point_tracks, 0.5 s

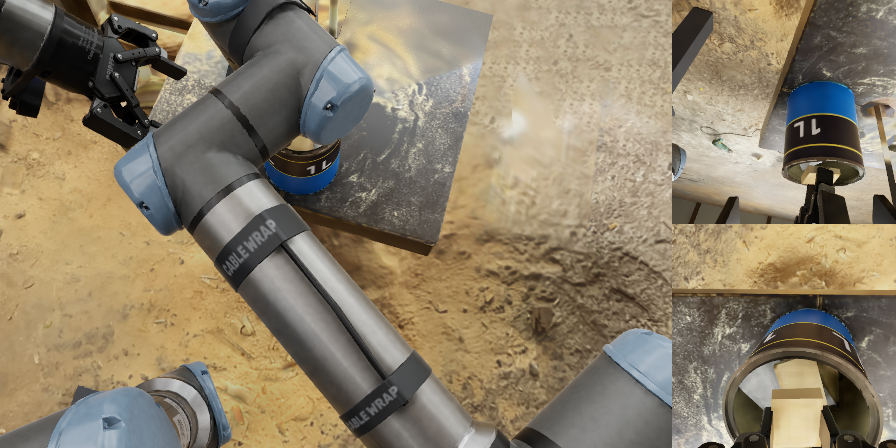R -47 -139 853, 16 23 96, -95 -22 21, 34. L -185 -140 783, 71 30 63, 0 -90 43, 88. Camera 1586, 4 -25 -97
0: (277.2, 75.6, 0.738)
1: (319.6, 120.7, 0.847)
2: (280.6, 112.9, 0.858)
10: (83.8, 60.3, 0.707)
11: (184.6, 70.4, 0.806)
12: (175.3, 145.2, 0.760)

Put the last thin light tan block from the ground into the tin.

0: (278.2, 82.6, 0.747)
1: (324.4, 127.4, 0.855)
2: (276.9, 117.2, 0.869)
10: (83.8, 60.0, 0.707)
11: (184.6, 70.3, 0.806)
12: (175.2, 145.1, 0.760)
